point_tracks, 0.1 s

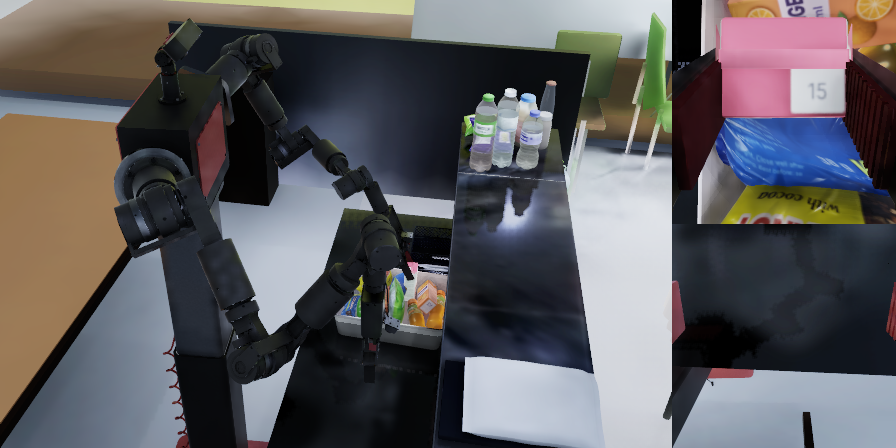R 76 304 1565, 1 82 57, -14 56 -81, 86. L 230 145 2252, 41 80 44, -21 55 -81, 44. Camera 1513, 0 -83 -56
0: (372.8, 323.9, 1.496)
1: (374.0, 348.3, 1.607)
2: (369.0, 383.9, 1.522)
10: (396.1, 240.3, 2.199)
11: (409.3, 277.3, 2.226)
12: (411.9, 264.8, 2.278)

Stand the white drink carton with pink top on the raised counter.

0: (372.8, 323.9, 1.496)
1: (374.0, 348.2, 1.608)
2: (369.0, 383.8, 1.522)
10: (396.3, 236.8, 2.191)
11: (409.9, 273.4, 2.220)
12: (412.4, 262.0, 2.267)
